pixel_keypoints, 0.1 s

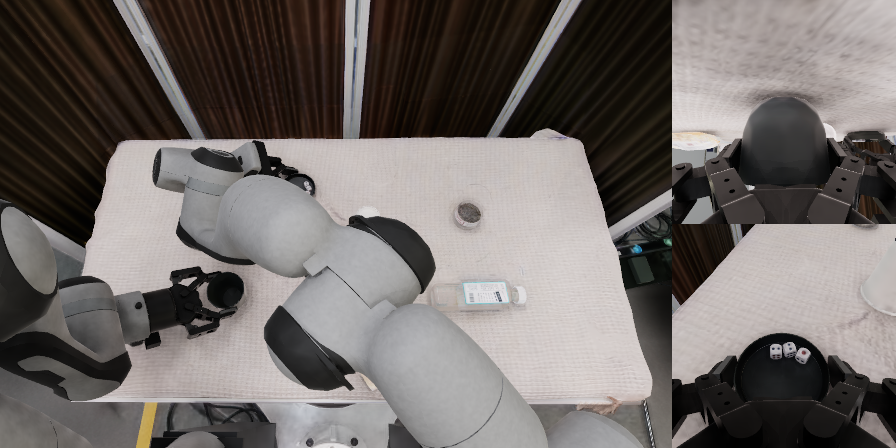R -89 -86 980, 73 6 68, 30 87 -39, 79. L -228 143 848, 81 -14 57, -41 -83 37, 69. Camera 879, 1 -41 -91

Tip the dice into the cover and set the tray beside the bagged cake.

R415422451458418447464451462 L330627505387589497394621515
